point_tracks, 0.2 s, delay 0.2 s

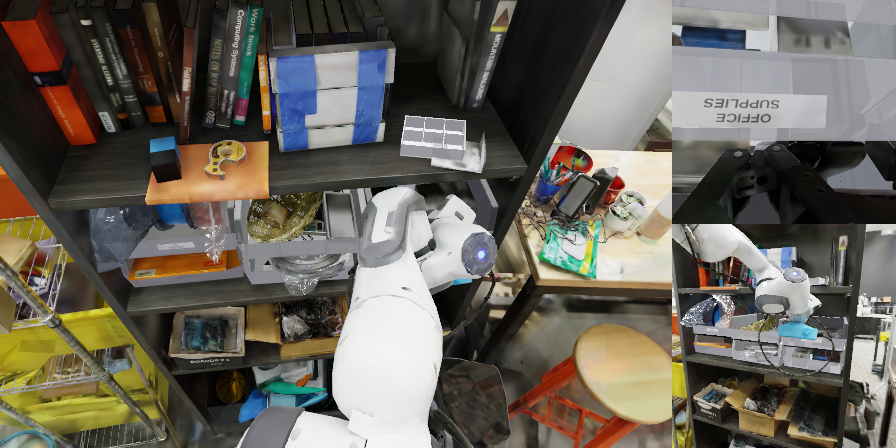R 154 10 988, -19 -10 98, -98 11 -18, 60. Camera 1053, 1 -63 -77
0: (423.4, 234.8, 0.871)
1: (419.4, 226.5, 0.996)
2: (386.4, 230.2, 0.981)

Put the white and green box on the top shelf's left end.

0: (416.8, 226.3, 0.896)
1: (415.2, 219.6, 1.019)
2: (383.1, 225.1, 1.008)
